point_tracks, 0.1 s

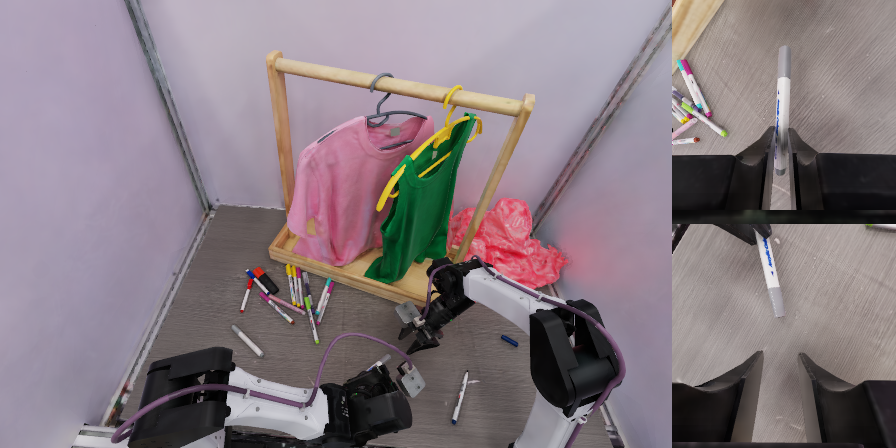R 168 288 807, -72 65 24, -42 -68 60, 32. L 69 349 762, 36 -12 93, 52 85 -9, 12. Camera 864, 1 -69 -73
0: (445.4, 314.4, 0.778)
1: (411.7, 353.6, 0.792)
2: (400.0, 334.3, 0.823)
10: (349.4, 410.7, 0.651)
11: (370.1, 383.7, 0.761)
12: (362.6, 371.1, 0.764)

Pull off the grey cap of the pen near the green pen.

0: (442.8, 317.3, 0.774)
1: (411.6, 359.3, 0.783)
2: (398.6, 340.1, 0.815)
10: (352.8, 412.0, 0.645)
11: (375.4, 382.5, 0.751)
12: (370.8, 374.3, 0.754)
